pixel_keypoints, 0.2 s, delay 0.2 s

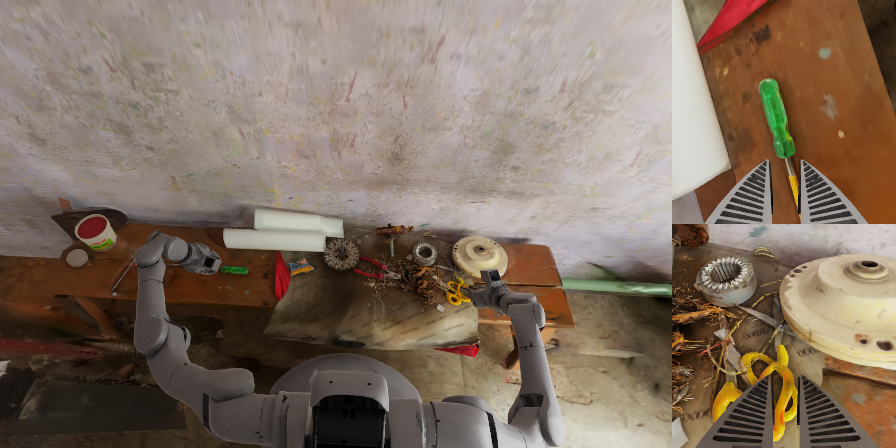R 487 241 1468, -16 0 99, 97 -16 16, 27. L -453 157 1493, 16 28 95, -35 91 -21, 29. Camera 1377, 0 -57 -82

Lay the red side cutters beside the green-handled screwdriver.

R647605501628597502633596500 L389540491397563489411547485
